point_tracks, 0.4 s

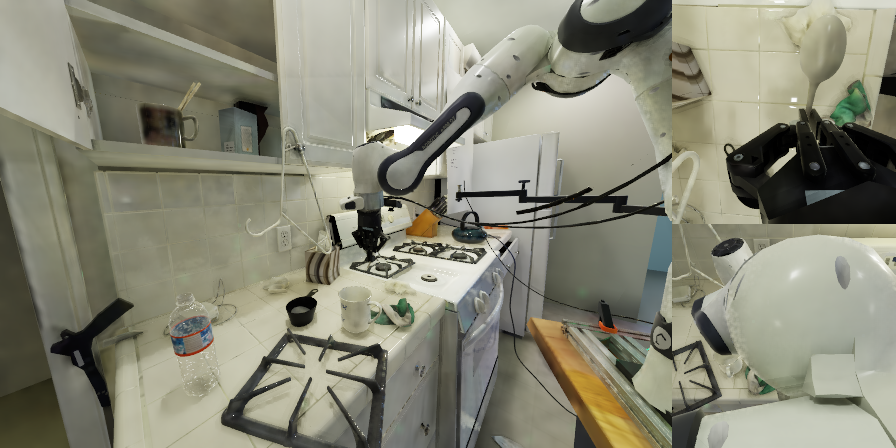R 113 108 702, 9 95 31, 75 14 -65, 6. Camera 376, -3 -99 -15
0: (369.7, 222.0, 0.665)
1: (367.7, 256.5, 0.711)
2: (374.5, 258.4, 0.694)

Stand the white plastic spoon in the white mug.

0: (362.4, 222.7, 0.585)
1: (363.1, 259.0, 0.641)
2: (369.5, 260.3, 0.631)
